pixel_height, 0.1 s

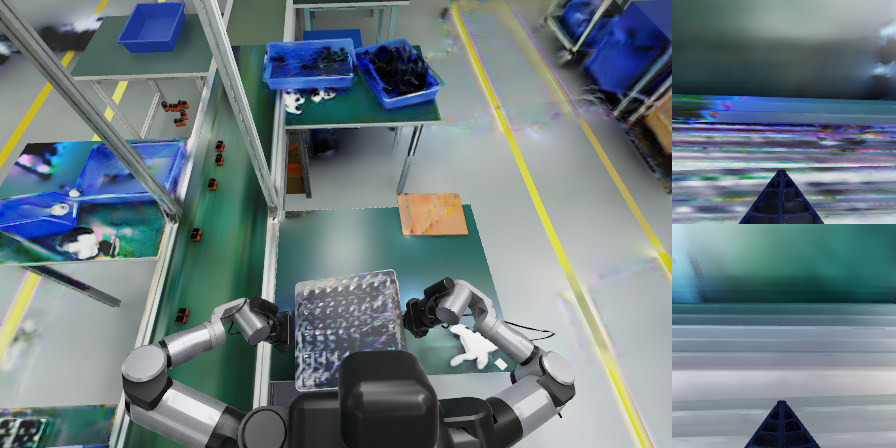R 213 1122 240, -32 95 -2, 6 0 -100, 0. L -146 1124 208, 32 95 3, -8 0 100, 0. Camera 1243, -1 87 50, 100 1 0

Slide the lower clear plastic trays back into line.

R399325125500500500500 L300334124500501499500
